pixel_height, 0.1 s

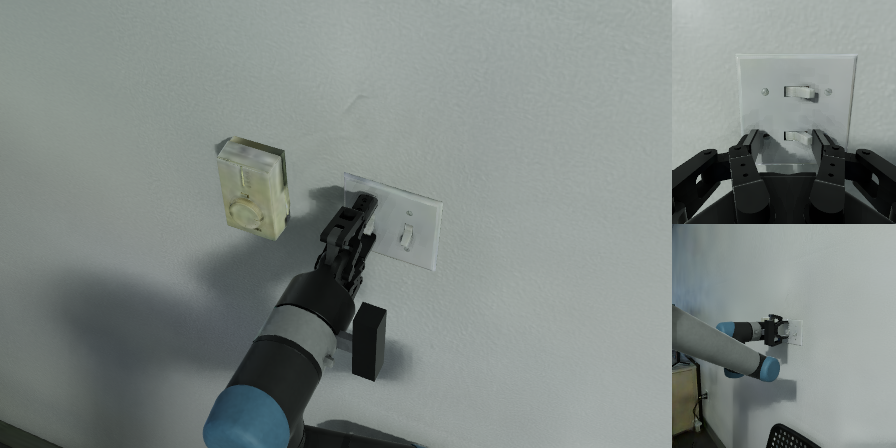R 28 737 669, 40 1 91, 0 100 -1, 50. Camera 1230, 0 74 67, 100 0 0

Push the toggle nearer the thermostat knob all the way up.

R363216510501500500499
